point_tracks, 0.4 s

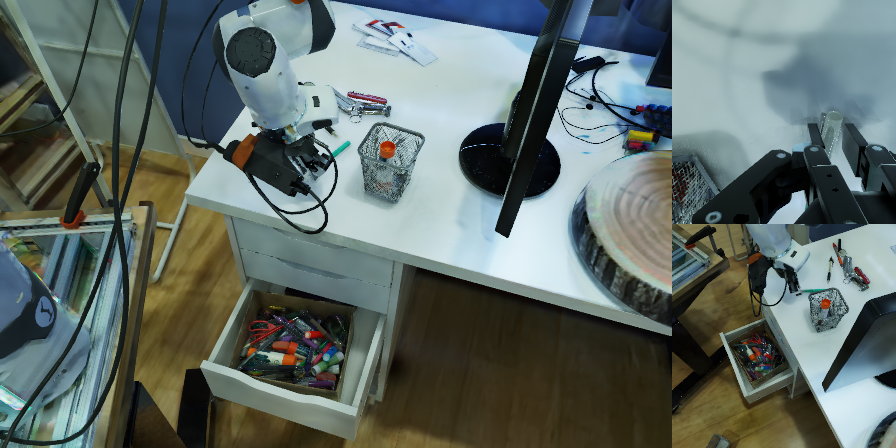R -49 -102 1023, 19 37 91, -81 -47 36, 22. Camera 748, 0 -63 -78
0: (293.6, 137.4, 0.914)
1: (318.9, 175.0, 1.015)
2: (301.4, 165.5, 1.030)

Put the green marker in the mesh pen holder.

0: (296.3, 139.7, 0.923)
1: (317.3, 174.0, 1.028)
2: (308.8, 169.6, 1.036)
